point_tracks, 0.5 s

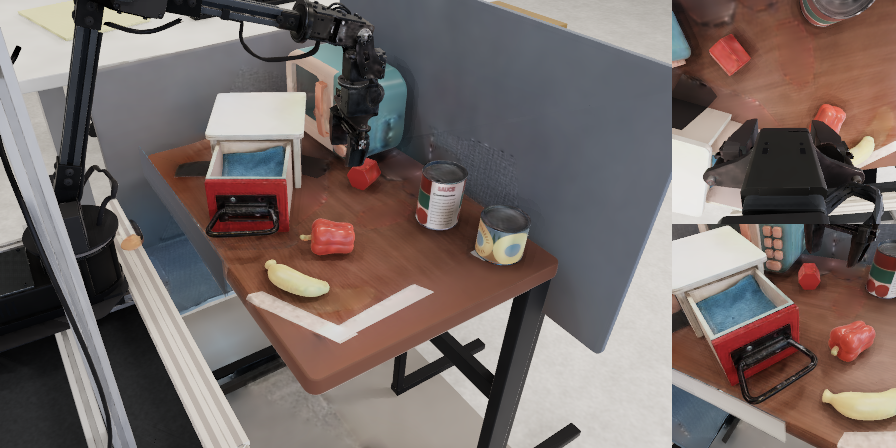R 15 -107 817, -6 80 60, 33 58 -74, 56. Camera 510, 1 -81 -59
0: (353.4, 63.5, 0.745)
1: (337.9, 133.9, 0.845)
2: (356.8, 160.8, 0.789)

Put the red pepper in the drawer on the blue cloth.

0: (343.9, 87.8, 0.722)
1: (332.8, 157.7, 0.823)
2: (346.3, 187.1, 0.764)
